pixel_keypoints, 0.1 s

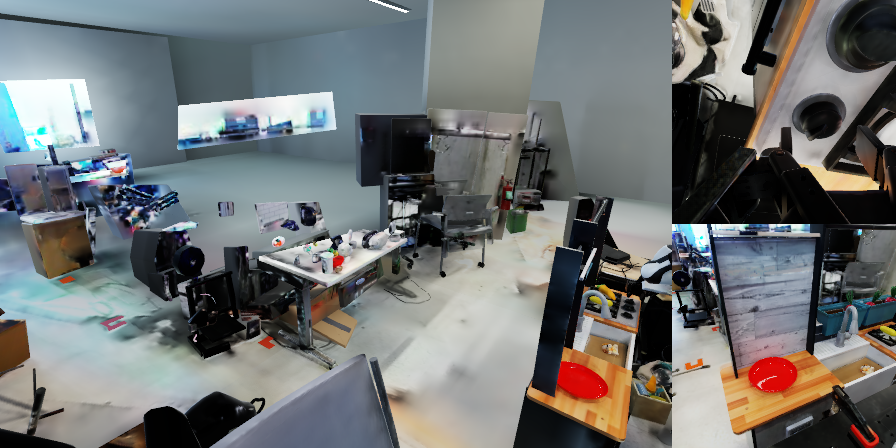R 1495 363 1775, 2 75 67, -94 -21 26, 50. Camera 992, 0 -94 -33

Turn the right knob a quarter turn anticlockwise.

R809583503804609503788603503
